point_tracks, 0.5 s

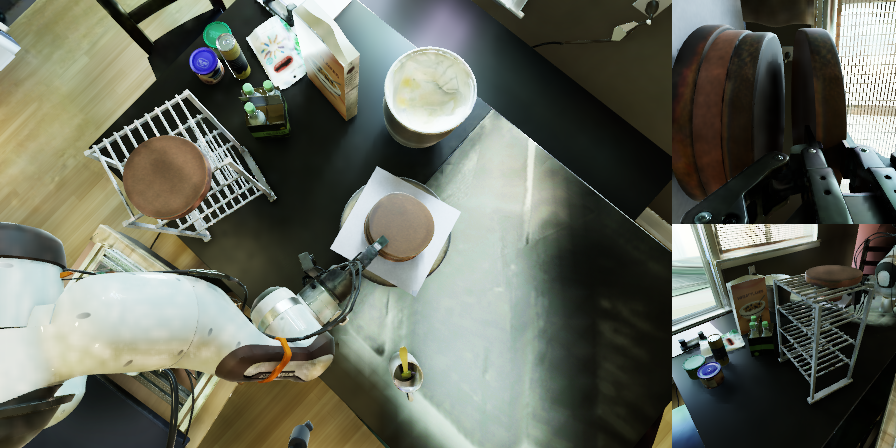R 105 42 744, 73 -66 19, 6 -21 -98, 17. Camera 968, -4 -11 -99
0: (343.9, 278.0, 0.722)
1: (379.7, 243.4, 0.763)
2: (382.9, 241.1, 0.726)

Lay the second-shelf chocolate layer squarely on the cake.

0: (345.5, 278.2, 0.726)
1: (380.9, 243.8, 0.766)
2: (384.3, 241.5, 0.730)
